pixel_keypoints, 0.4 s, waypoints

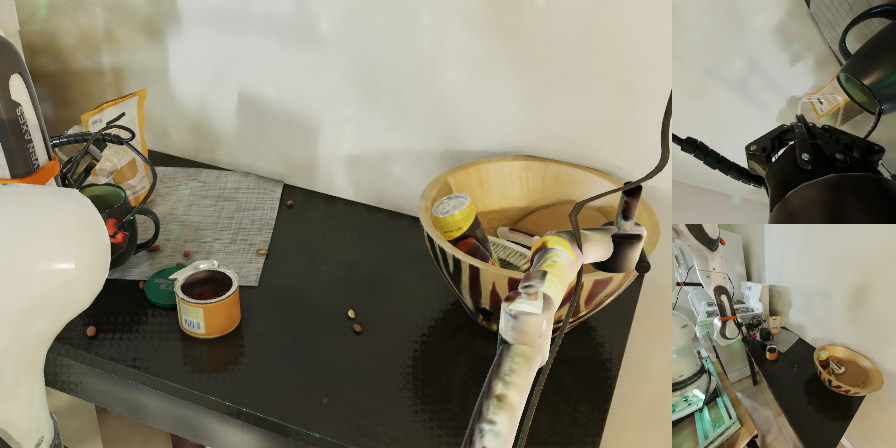R -326 -104 1186, 28 -62 73, -64 44 63, 3. Camera 761, 0 -84 -54

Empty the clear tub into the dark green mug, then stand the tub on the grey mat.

R217469495265383496259392493
